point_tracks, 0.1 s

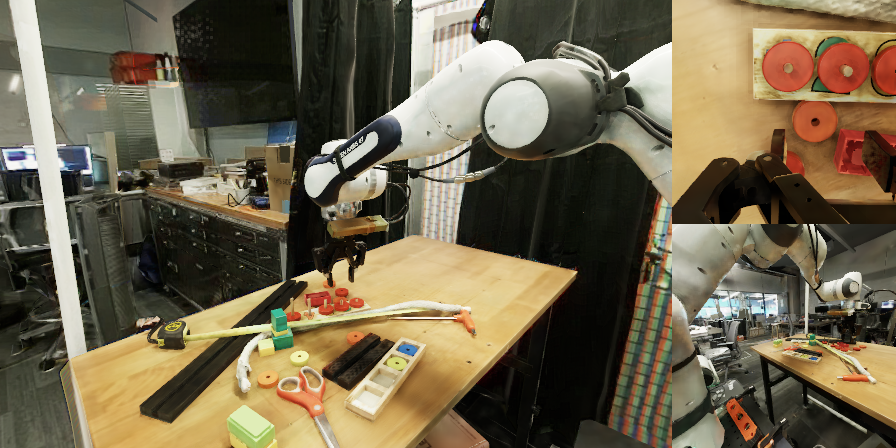R 12 144 876, 4 97 23, -92 12 -36, 50. Camera 423, -3 -97 -25
0: (339.3, 235.3, 0.848)
1: (353.5, 278.5, 0.889)
2: (327.9, 283.5, 0.863)

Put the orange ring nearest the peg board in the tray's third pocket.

0: (340.5, 245.6, 0.848)
1: (354.1, 288.1, 0.891)
2: (328.7, 293.2, 0.865)
